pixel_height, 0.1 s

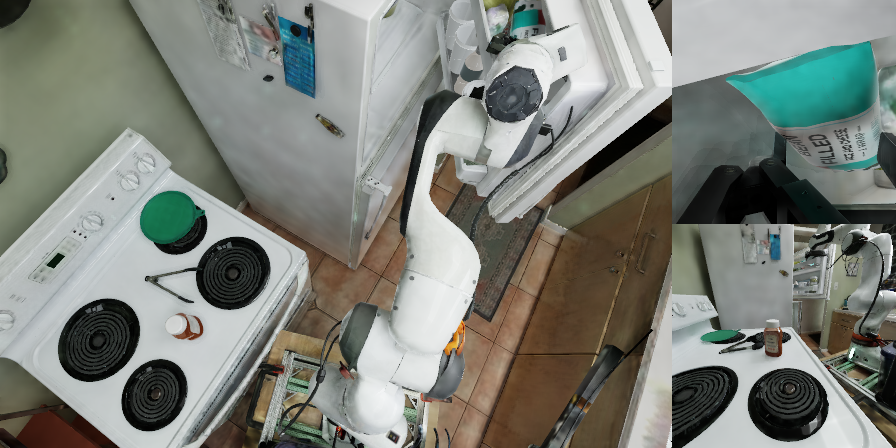R 391 542 587, 45 46 77, -87 1 50, 64. Camera 1159, 0 94 35, 100 0 0

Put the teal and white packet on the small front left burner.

R533040640513500494461
